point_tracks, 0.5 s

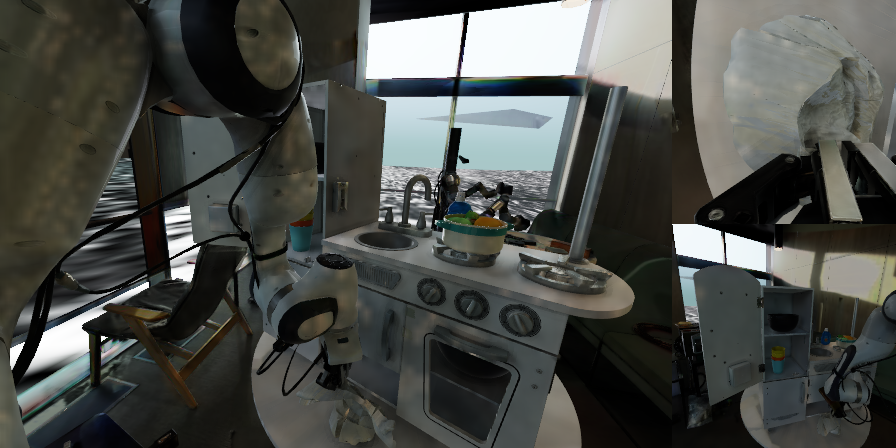R 5 380 643, 2 92 39, 57 -33 75, 11. Camera 660, 3 -97 -24
0: (337.1, 347.8, 0.596)
1: (334.4, 390.9, 0.632)
2: (341.8, 380.7, 0.655)

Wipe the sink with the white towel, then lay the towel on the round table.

0: (325.4, 385.0, 0.583)
1: (324.8, 424.6, 0.622)
2: (329.9, 417.0, 0.637)
